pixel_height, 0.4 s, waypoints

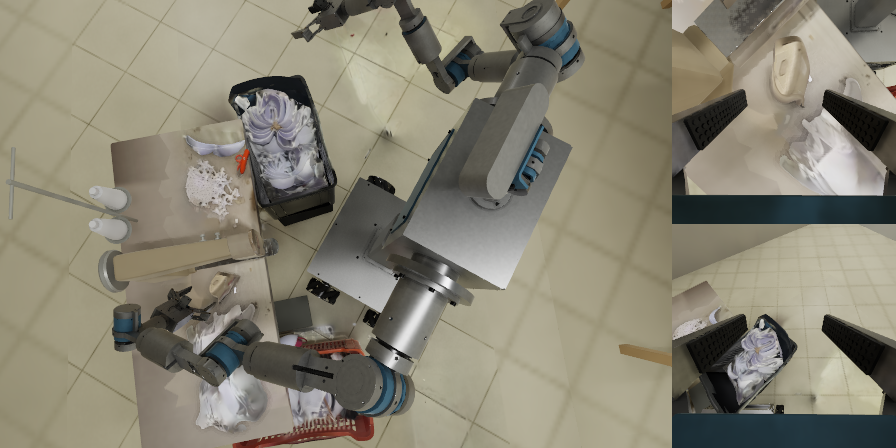R -108 1007 795, -63 70 34, 49 3 87, 92. L -462 1275 -50, 17 94 29, 85 0 -52, 92. Base. Camera 1394, 0 99 16, 100 0 0

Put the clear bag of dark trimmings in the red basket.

R301024383500500500500 L216287062500503500500 B500500500
